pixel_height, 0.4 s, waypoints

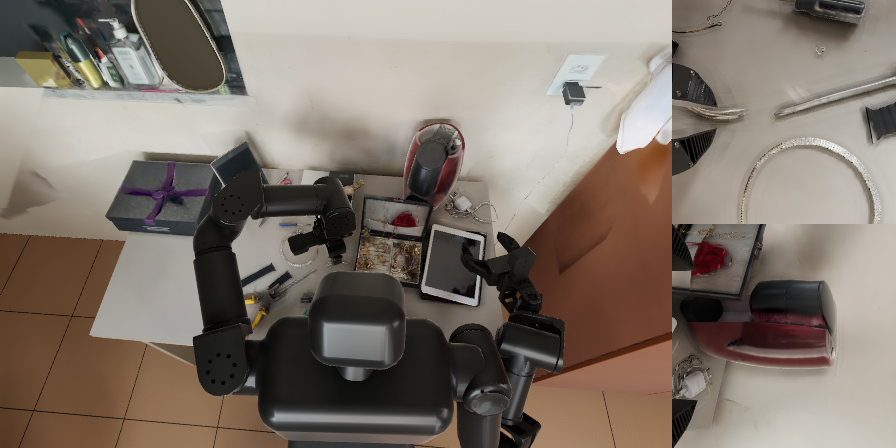R 356 947 481, -25 27 93, 96 -1 26, 94. L -32 1142 507, 0 100 1, -31 -1 95, 18. Camera 1174, -2 88 48, 100 2 0

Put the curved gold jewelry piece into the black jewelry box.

L334261011499500500501
